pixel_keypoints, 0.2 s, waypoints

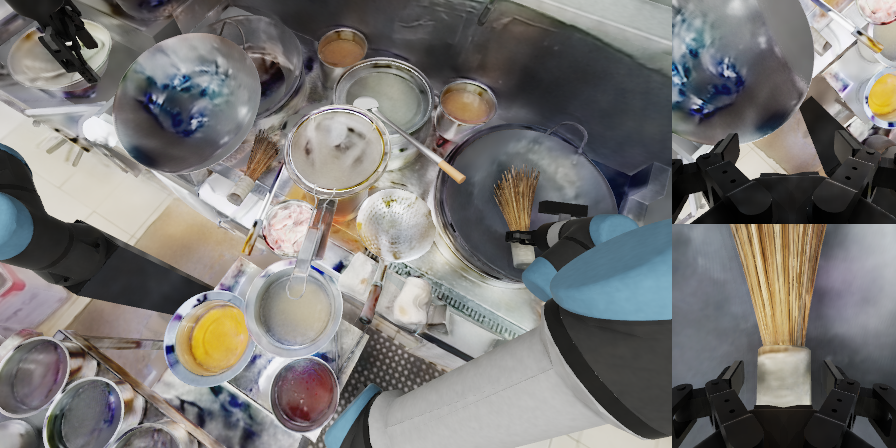R 500 44 832, 4 9 100, 99 13 -5, 70. L -454 -302 583, 1 36 93, 31 88 -35, 85. Camera 929, 0 -37 -93

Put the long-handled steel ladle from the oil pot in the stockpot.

R723519469676518473708525474 L200159500
